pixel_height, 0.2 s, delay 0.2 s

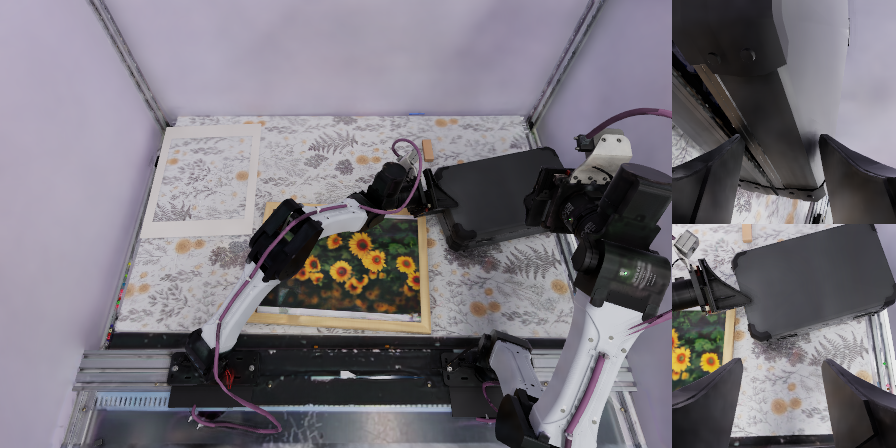R 345 578 382, 4 47 88, 100 2 -6, 61. L 257 864 558, 92 26 30, 35 -89 -29, 57. Camera 954, -2 86 50, 100 2 0

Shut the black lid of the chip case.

R548199376500500500499 L449198117503503492499
